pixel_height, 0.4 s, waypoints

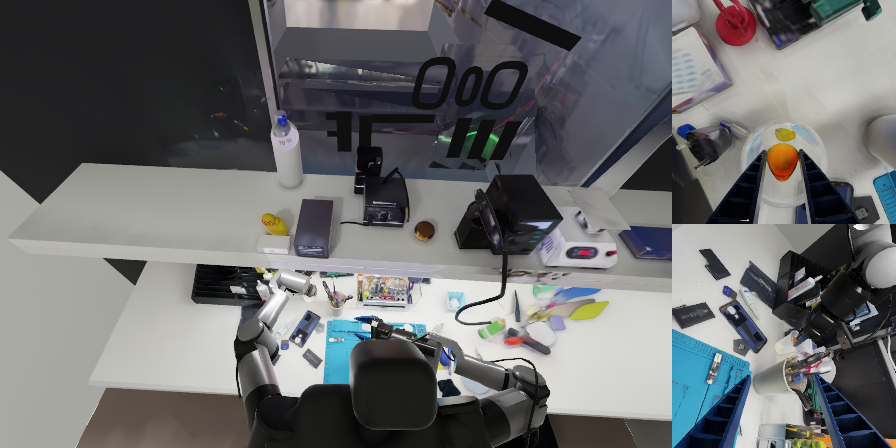R 88 1076 381, -80 42 43, -4 -75 66, 60. L -122 1220 595, 14 94 32, 91 0 -41, 29. Camera 1303, 0 77 64, 100 -1 0

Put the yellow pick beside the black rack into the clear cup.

R358327227499501501501 L309291084500500500495
